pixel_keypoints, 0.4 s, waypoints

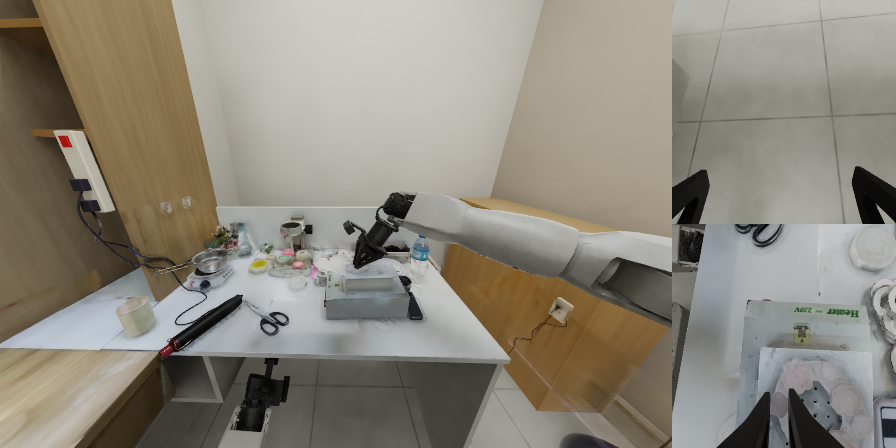R 66 123 582, -53 81 25, -7 -33 94, 11. L -232 564 683, -7 33 94, 99 13 3, 89. Base. Camera 494, -1 -94 -34

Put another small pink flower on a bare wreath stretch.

R544513503521561514520556495 L427757500 B500500500
